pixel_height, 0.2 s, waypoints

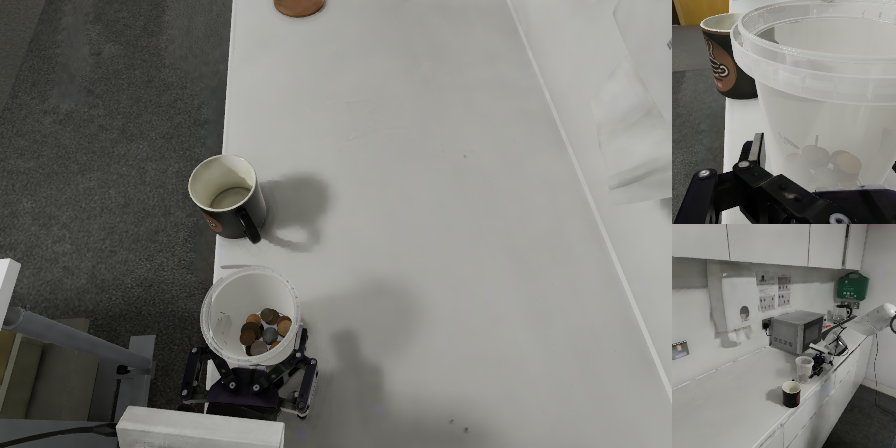R -90 502 119, 10 29 95, 99 -1 -10, 88. Camera 546, 0 89 45, 100 0 0

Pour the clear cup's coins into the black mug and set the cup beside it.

R264323044500500500500
